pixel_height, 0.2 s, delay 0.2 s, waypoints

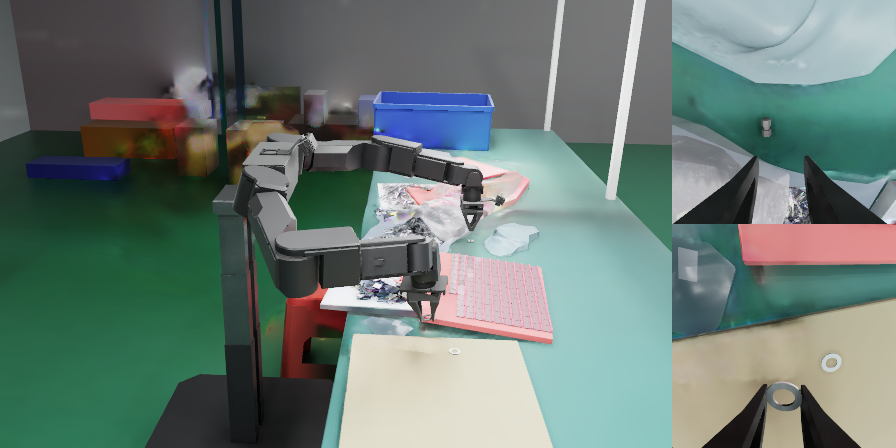R 209 717 1348, 14 99 9, 96 -11 -27, 25. L 443 748 2029, 2 100 -5, -8 -4 -100, 34. Base. Camera 811, 0 34 94, 100 0 0

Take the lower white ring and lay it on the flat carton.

R429332064492507516495 L472231043504499503501 B500500500
